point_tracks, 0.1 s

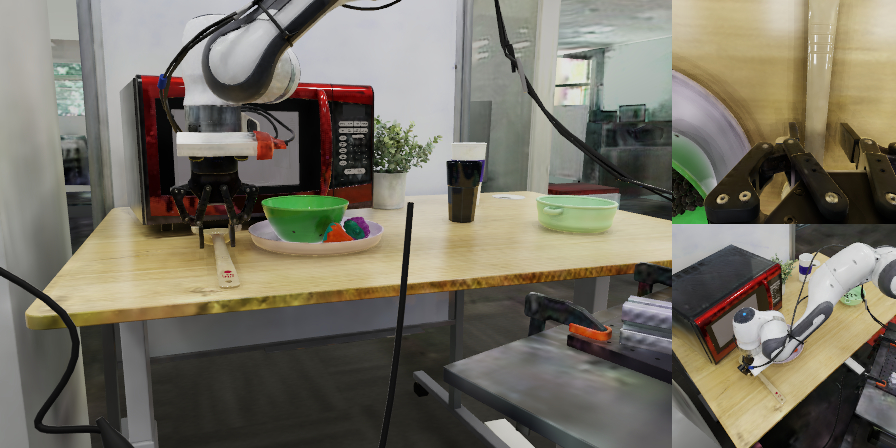R -196 28 848, -1 98 19, -95 5 -30, 45. Camera 219, 0 -98 -20
0: (214.5, 168.1, 0.825)
1: (236.9, 239.9, 0.857)
2: (196.5, 242.2, 0.838)

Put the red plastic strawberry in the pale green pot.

0: (217.9, 129.3, 0.806)
1: (240.4, 203.3, 0.846)
2: (199.4, 205.0, 0.825)
